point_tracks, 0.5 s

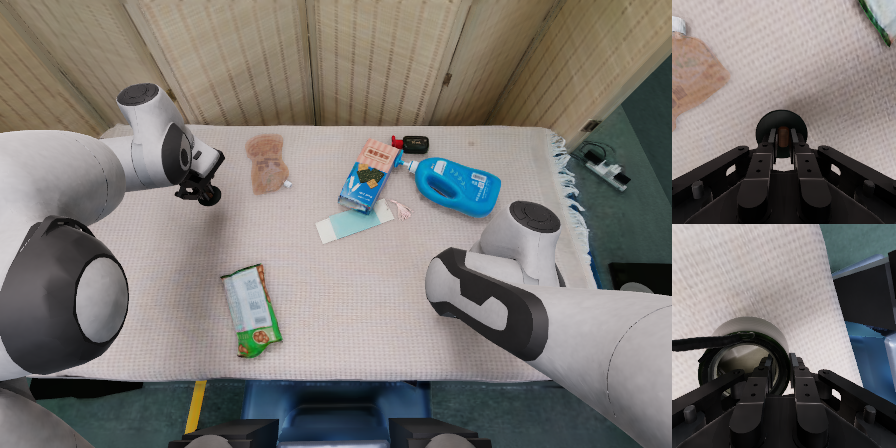R 262 178 753, -5 58 81, -39 74 -55, 16. L -334 -83 886, 1 43 90, -42 82 -38, 13. Camera 870, -1 -43 -90
0: (477.8, 281.2, 0.656)
1: (458.1, 298.8, 0.763)
2: (454.9, 313.0, 0.744)
10: (186.9, 164.4, 0.778)
11: (202.0, 196.8, 0.880)
12: (209.3, 186.6, 0.893)

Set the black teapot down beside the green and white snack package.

0: (478.0, 281.6, 0.655)
1: (457.6, 302.1, 0.758)
2: (455.8, 310.3, 0.747)
10: (185.3, 164.4, 0.772)
11: (202.4, 195.1, 0.876)
12: (206.9, 188.9, 0.884)
